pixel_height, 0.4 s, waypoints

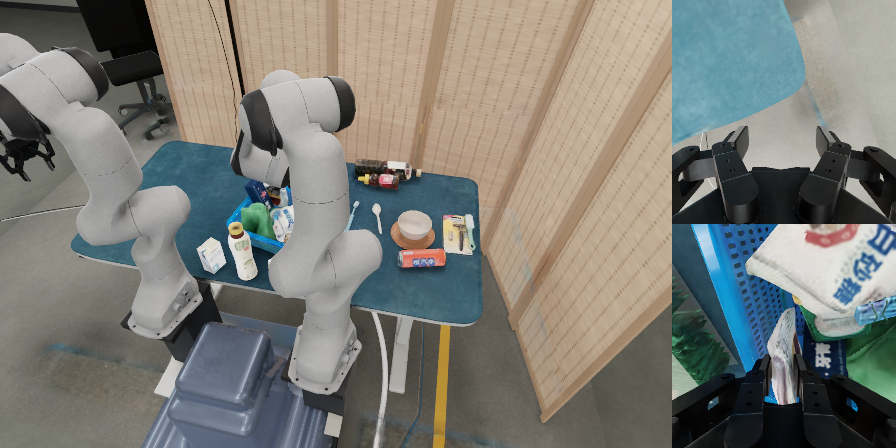R -199 886 1065, -21 92 33, -53 18 -83, 21. L -918 743 975, 0 100 0, -61 0 -80, 62. Camera 1022, 0 71 71, 100 0 0

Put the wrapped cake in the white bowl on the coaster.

R280170222499500500501 L039172279500500500501
